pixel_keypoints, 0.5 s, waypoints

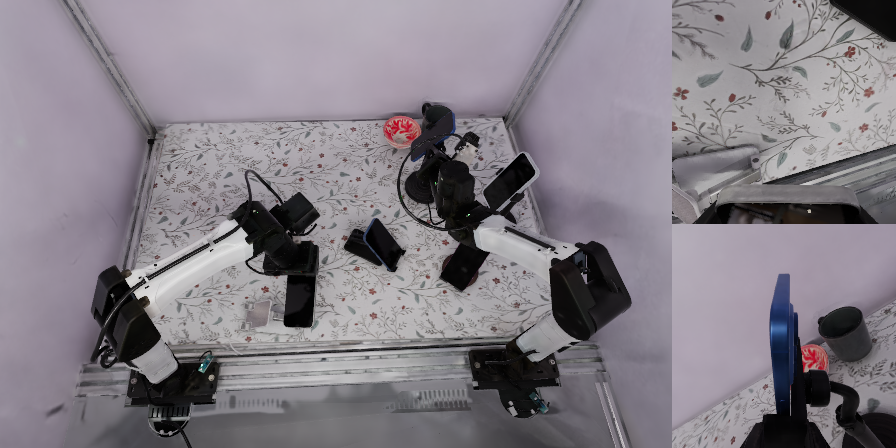R 240 -175 936, -1 -77 64, 83 35 44, 24. L -78 105 871, 26 46 85, 96 -2 -28, 70. Camera 971, 1 -46 -89

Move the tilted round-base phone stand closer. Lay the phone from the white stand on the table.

R608445500596390506602396494 L476537573494563582477580544
